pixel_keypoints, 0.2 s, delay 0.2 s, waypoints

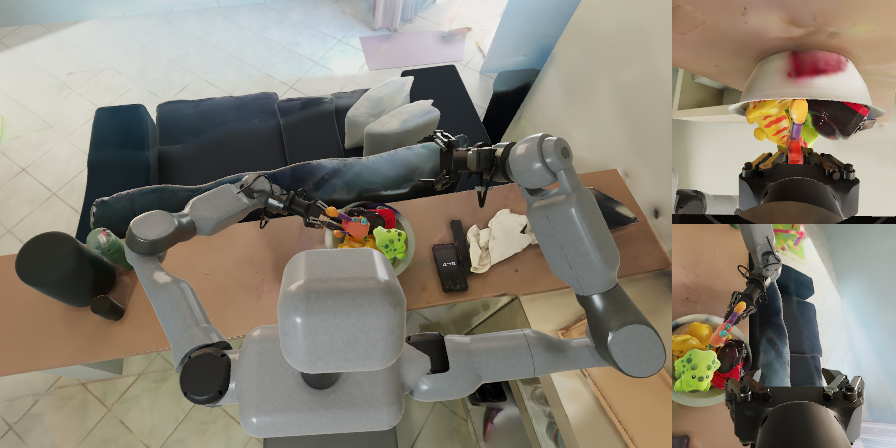R 203 -153 945, -52 -12 85, -5 -98 -17, 89. L 23 8 1172, 91 40 6, 33 -82 47, 19. Camera 1190, 0 -46 -89

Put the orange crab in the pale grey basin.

R621406500583442501582370499 L472483507510502503507511511
